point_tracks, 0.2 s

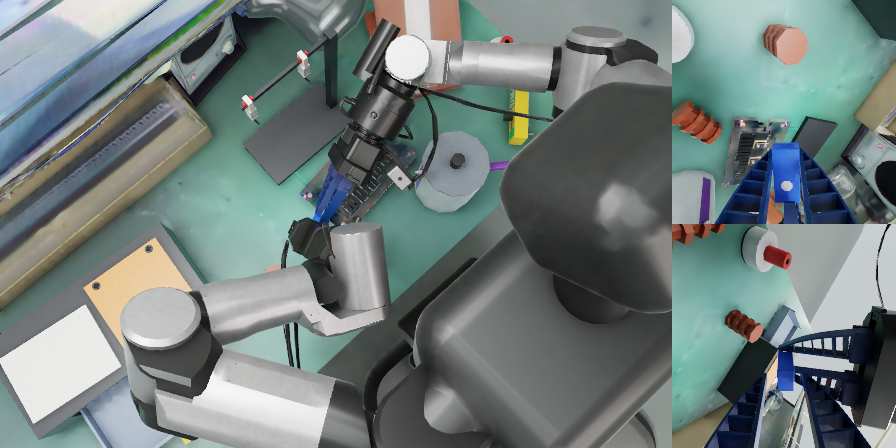R -26 -17 1048, -46 84 28, 16 39 -91, 35. L -38 21 1055, -26 -16 95, -88 -37 -30, 24. Camera 1202, 0 -19 -98
0: (354.3, 150.6, 1.014)
1: (317.9, 207.7, 1.073)
2: (322.4, 220.2, 1.023)
10: (331.9, 250.4, 0.941)
11: (301.6, 231.5, 1.048)
12: (325.0, 241.1, 1.062)

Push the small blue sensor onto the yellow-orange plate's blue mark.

0: (351.0, 158.0, 1.017)
1: (315.1, 214.7, 1.075)
2: (319.4, 227.1, 1.026)
10: (332.0, 250.4, 0.941)
11: (308.0, 234.1, 1.052)
12: (318.7, 238.4, 1.058)
